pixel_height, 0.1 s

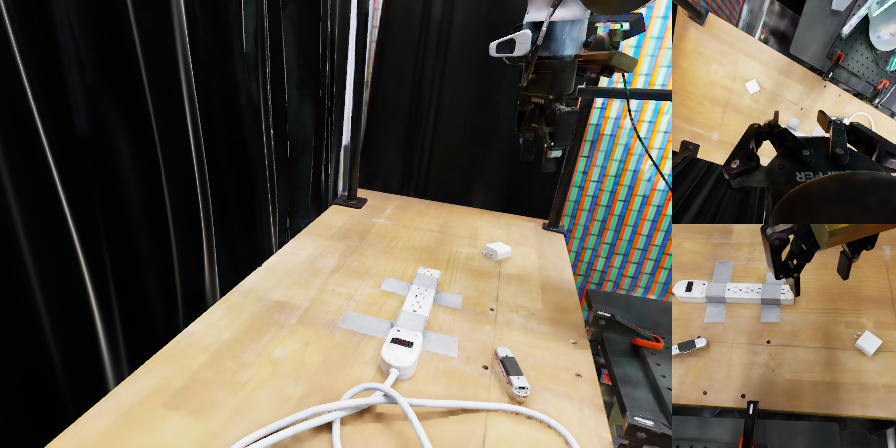R 349 175 700, 11 99 0, 8 0 -100, 70. Camera 426, 2 40 92, 100 -4 0

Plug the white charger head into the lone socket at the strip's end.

R528176219500490502501
